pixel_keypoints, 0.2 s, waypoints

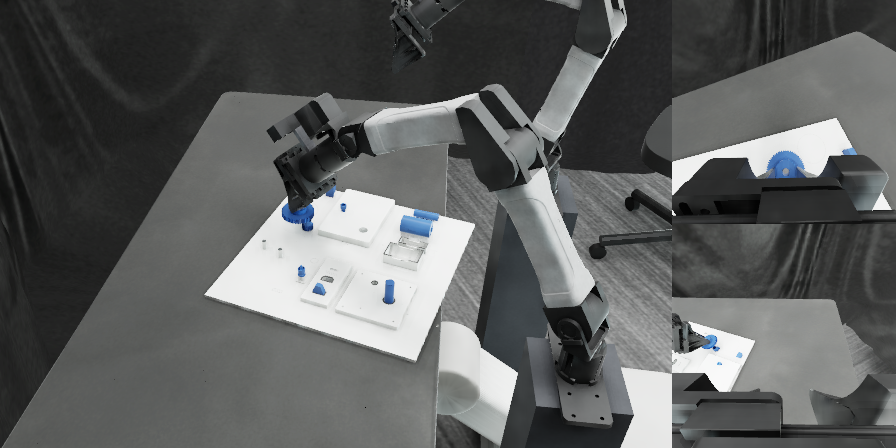R 130 -341 1440, -74 50 44, 10 -57 81, 74. L -69 -37 1298, -57 29 77, 60 -48 63, 30. Camera 829, 0 -80 -61

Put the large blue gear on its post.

R608204499561271500562245500 L495439463457462455450469469
